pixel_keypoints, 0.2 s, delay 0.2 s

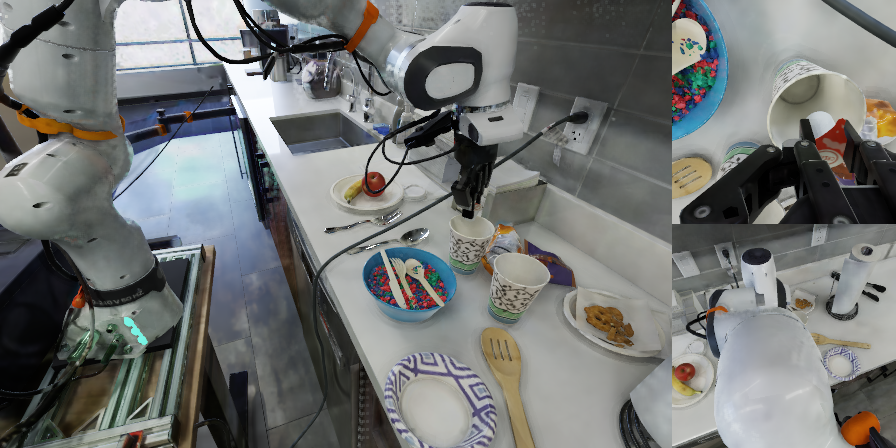R 269 -30 655, 17 80 58, 66 -52 53, 24. Camera 506, -3 -83 -56

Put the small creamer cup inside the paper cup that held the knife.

R640414523633496531638488511
